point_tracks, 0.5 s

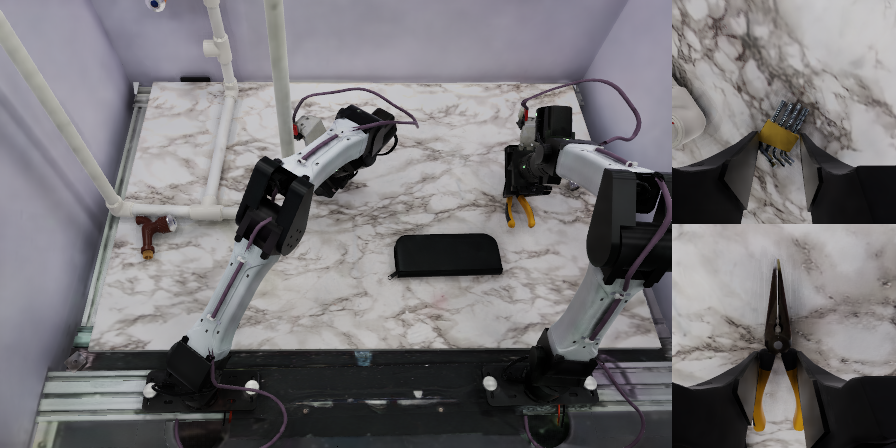R 392 -73 1086, -1 3 100, 100 0 1, 36. L -31 -90 1097, -56 10 82, 53 -72 45, 40. Camera 942, 1 -50 -86
0: (538.4, 184.5, 0.966)
1: (502.5, 190.5, 1.086)
2: (528.1, 190.4, 1.087)
10: (354.0, 173.2, 0.998)
11: (329.4, 174.2, 1.110)
12: (314.7, 192.9, 1.083)

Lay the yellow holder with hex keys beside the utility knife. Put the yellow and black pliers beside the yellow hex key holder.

0: (519.4, 182.0, 0.914)
1: (486.2, 186.4, 1.034)
2: (507.9, 186.2, 1.034)
10: (367.8, 196.2, 0.935)
11: (341.3, 191.9, 1.047)
12: (326.2, 207.5, 1.026)
